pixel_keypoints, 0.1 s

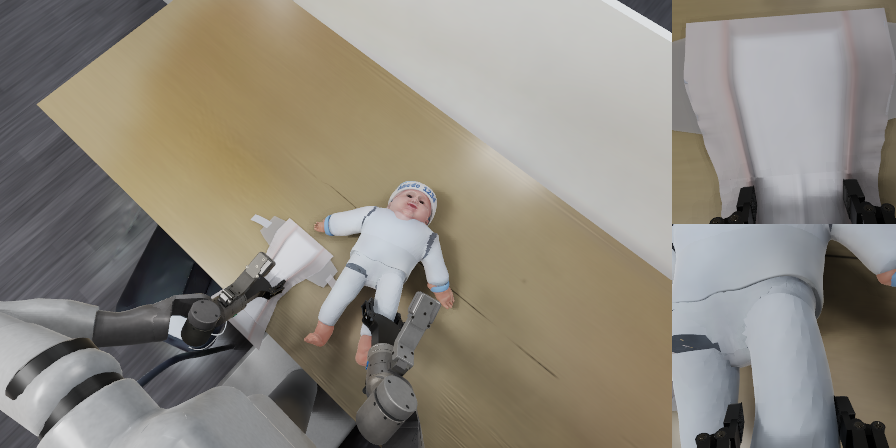R 103 187 742, 12 -33 94, 86 50 7, 59. L -168 136 912, 42 -24 87, 75 63 -19, 58. Camera 937, 0 -28 -96

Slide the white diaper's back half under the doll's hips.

R548684500540623502555635498 L405602483447590485424557486
